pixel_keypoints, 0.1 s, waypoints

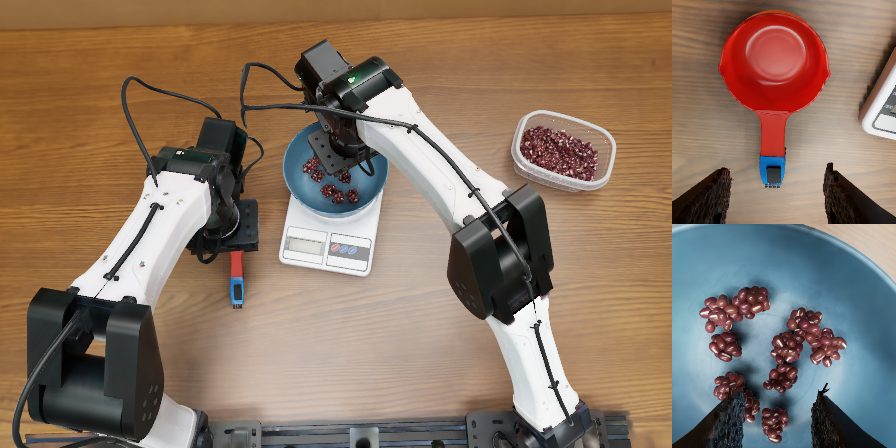R 9 -103 888, -7 19 98, 85 -50 16, 29. L -159 29 863, 1 34 94, 100 -8 2, 47. Camera 913, -1 -33 -94

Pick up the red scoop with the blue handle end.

R516340439492397447522372449 L380484501417525500377531501
